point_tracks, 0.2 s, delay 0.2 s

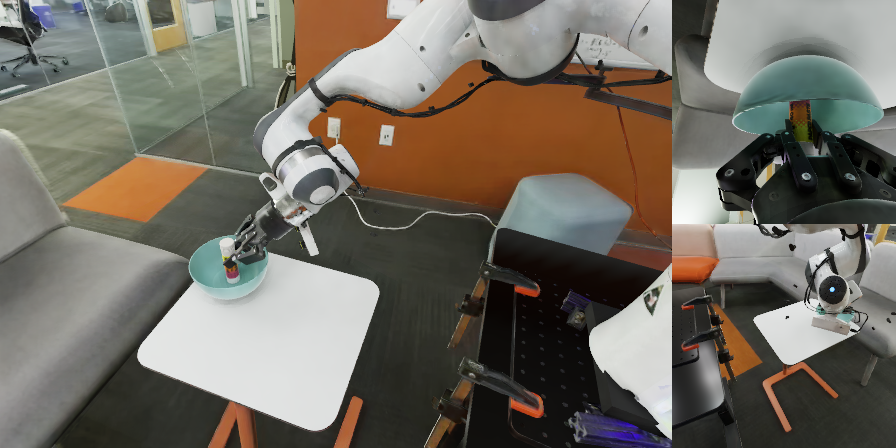R -236 75 762, -77 61 21, 27 60 -75, 29. Camera 610, 4 -79 -61
0: (269.0, 225.0, 0.737)
1: (229.4, 250.6, 0.780)
2: (230.3, 265.4, 0.744)

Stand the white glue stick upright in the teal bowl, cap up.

0: (270.8, 223.6, 0.735)
1: (230.6, 241.3, 0.800)
2: (232.9, 273.8, 0.719)
